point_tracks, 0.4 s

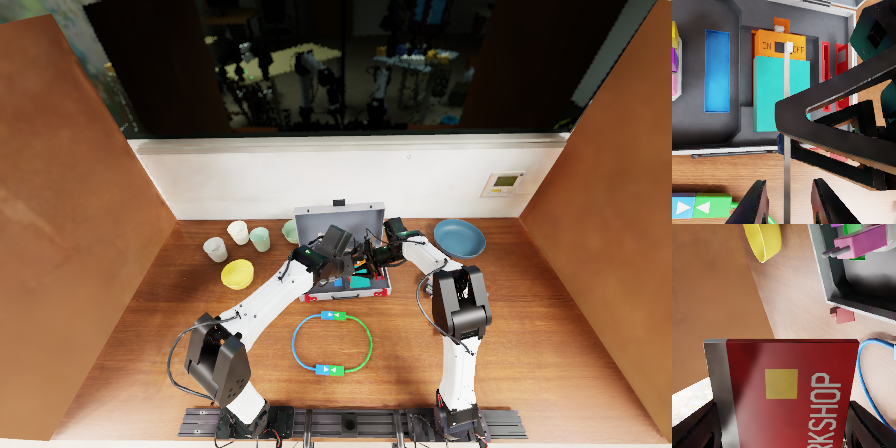R 43 136 838, -92 32 24, 40 79 46, 54. L 24 134 789, 31 19 93, 92 -32 -24, 21. Camera 878, -2 -68 -74
0: (385.0, 255.3, 0.809)
1: (345.1, 257.8, 0.821)
2: (353.6, 274.1, 0.854)
10: (330.7, 266.3, 0.677)
11: (350.0, 266.1, 0.784)
12: (337.5, 269.9, 0.794)

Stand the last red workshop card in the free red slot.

0: (385.5, 255.2, 0.806)
1: (345.6, 258.0, 0.820)
2: (353.8, 273.6, 0.852)
10: (332.0, 266.6, 0.690)
11: (350.8, 266.6, 0.796)
12: (338.4, 269.9, 0.806)
